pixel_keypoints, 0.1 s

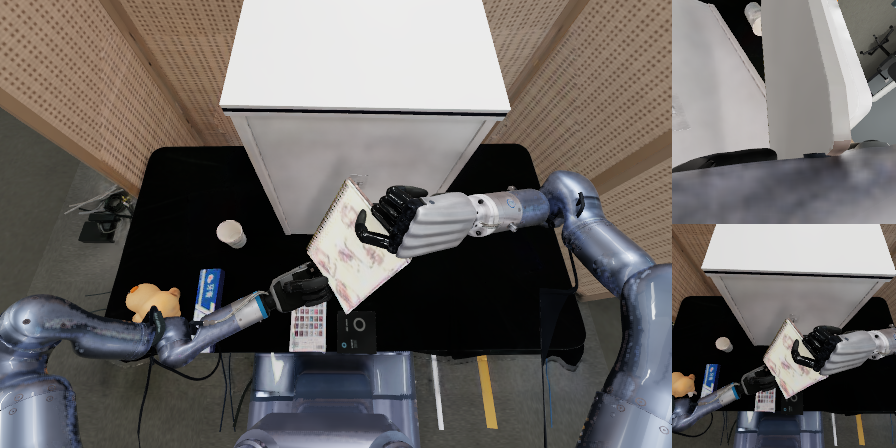R 40 -20 421, -76 -12 64, -64 34 -69, 8, tips -4 102 104, -21 114 136, -21 85 84, -35 80 71, -51 87 61. L -12 101 552, 65 -26 -71, 65 -28 70, 8, tips -16 106 102, -6 118 133, 6 84 83, 22 84 71, 39 90 64. Camera 891, 0 -38 -93

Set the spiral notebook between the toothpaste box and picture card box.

R610492497531476490524483503t500500500i500500500 L459590501497576496490583506t500500500i500500500
